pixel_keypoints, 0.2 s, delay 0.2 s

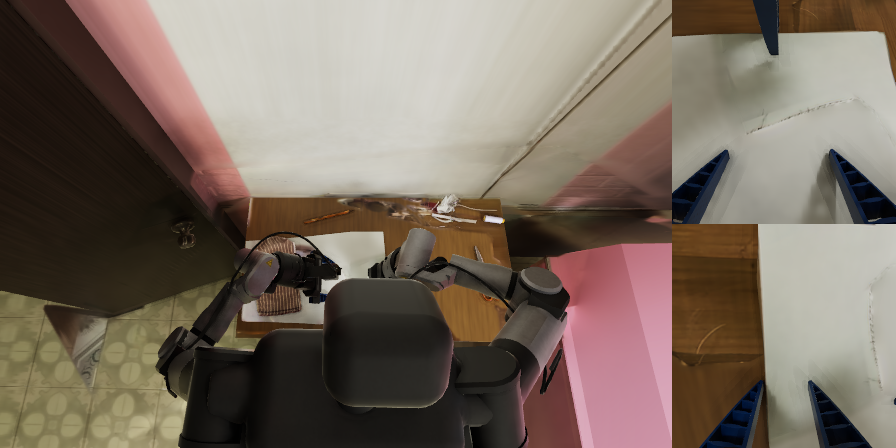R 134 160 1212, -17 31 93, -99 -6 -16, 41. L -8 168 1218, 71 23 66, -1 95 -32, 89. Camera 1220, -1 -32 -95

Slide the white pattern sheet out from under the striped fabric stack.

R557568505557581505534580504 L467575500497614499498556501
